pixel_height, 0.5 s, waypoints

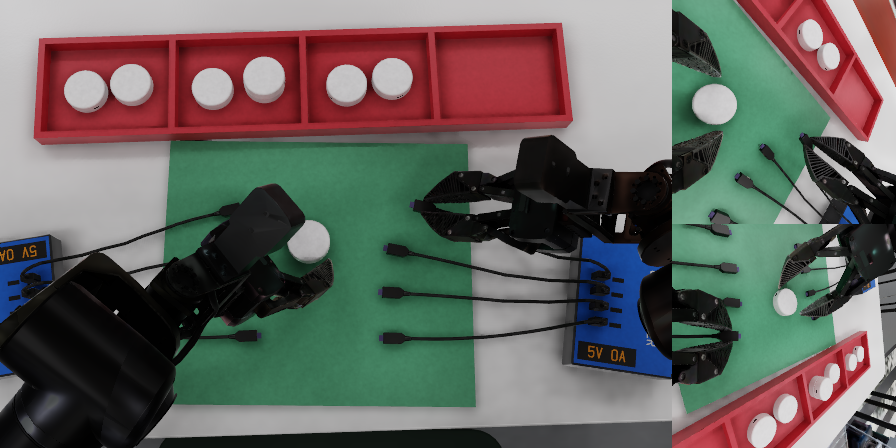R 116 793 193, -72 68 17, 23 0 97, 12. L -26 817 160, 48 79 40, 64 0 -77, 63. Camera 842, 1 98 21, 100 -1 0

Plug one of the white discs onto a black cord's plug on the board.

R433208049500500500488 L308243023500567500501
